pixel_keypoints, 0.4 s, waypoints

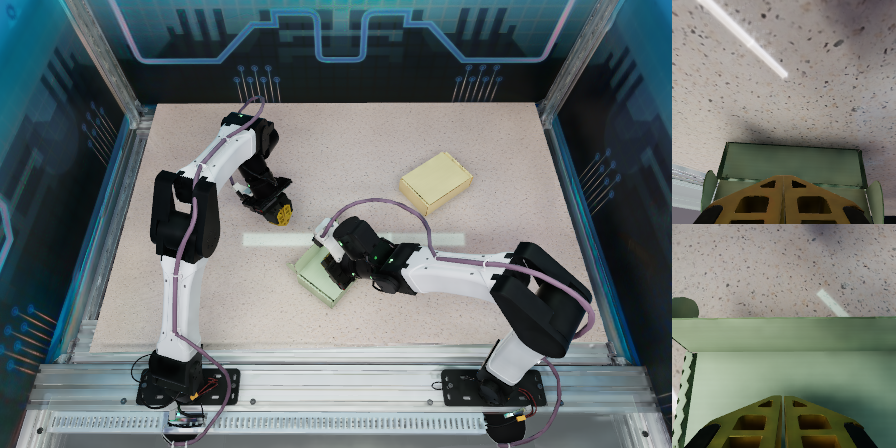R -14 78 969, -53 1 85, 62 -68 39, 0. L -119 -7 1012, 35 74 58, 63 -64 44, 0. Camera 946, 0 -50 -86

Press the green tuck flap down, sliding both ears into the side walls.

R510543504476541502481531502 L424430491452487495446495496
